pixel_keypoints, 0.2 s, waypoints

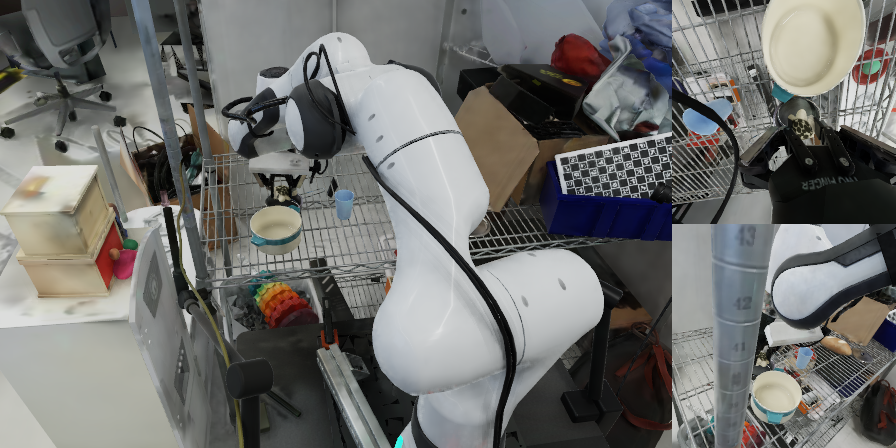R -139 -79 1329, -4 69 72, -100 -3 -3, 41. Camera 858, 0 -76 -64

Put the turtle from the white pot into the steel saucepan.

R445400502451456501442454501
